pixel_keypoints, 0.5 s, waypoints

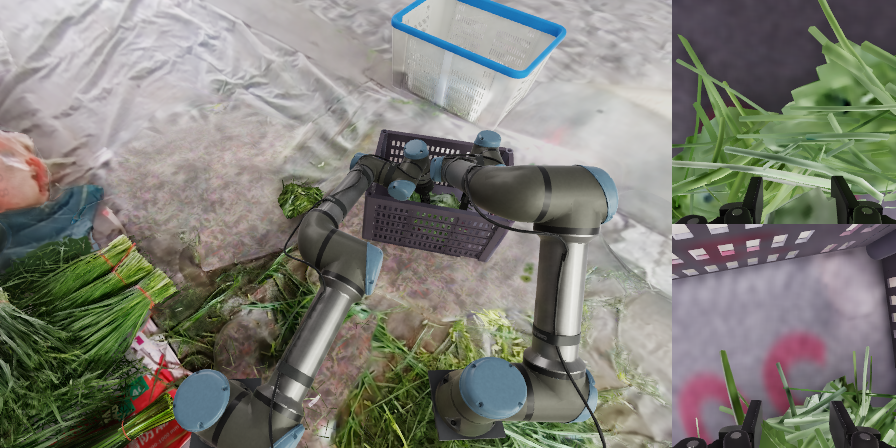R 472 -56 1399, 0 69 73, -42 66 -63, 49. L 345 -74 1440, 28 52 80, 0 -84 54, 49. Camera 1237, -1 -56 -83

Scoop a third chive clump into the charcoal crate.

R633443505627472502623486507 L587445501590464499592482503
